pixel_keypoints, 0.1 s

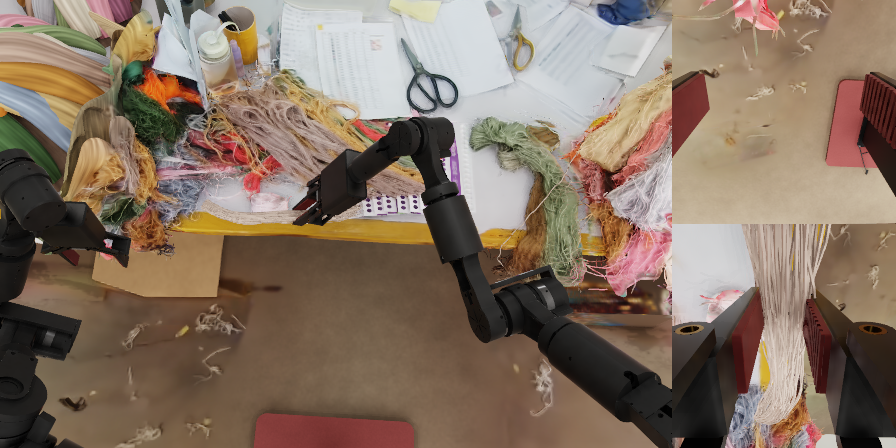R -76 -20 1186, -52 33 79, 4 93 -37, 22. L -455 73 1082, -4 42 91, 100 3 3, 86. Camera 1133, 2 -40 -92

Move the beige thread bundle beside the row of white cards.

R494454501465474500466497502 L244520500
